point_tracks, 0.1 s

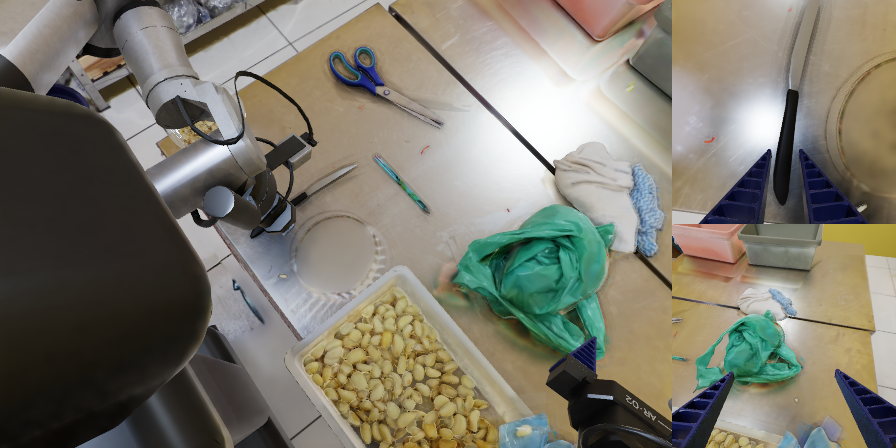R 315 158 510, 51 -42 75, 79 58 -20, 103. L -99 -19 818, 18 13 97, 72 65 -22, 29. Camera 785, 1 -33 -94
0: (632.5, 466.4, 0.420)
1: (585.4, 337.9, 0.523)
2: (693.3, 414.4, 0.497)
10: (251.6, 200.4, 0.701)
11: (287.1, 222.4, 0.812)
12: (266.6, 203.4, 0.823)

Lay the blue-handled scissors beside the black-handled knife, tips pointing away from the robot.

10: (251.5, 200.5, 0.701)
11: (286.9, 222.5, 0.812)
12: (266.5, 203.5, 0.823)
